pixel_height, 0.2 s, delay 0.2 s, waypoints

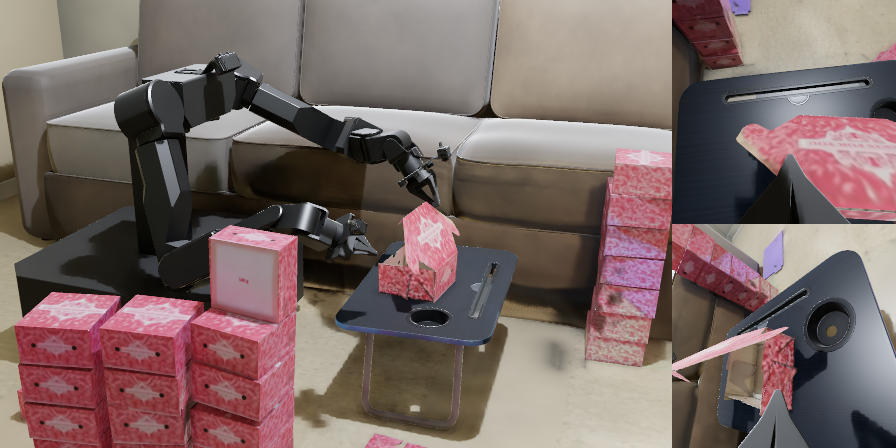R 78 629 1540, 85 49 20, -25 71 -66, 0. L 241 588 1764, 56 78 -28, -43 -2 -90, 0. Camera 1029, 0 34 94, 100 0 0

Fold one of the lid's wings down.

R372253400500499500501 L431205431502501499500
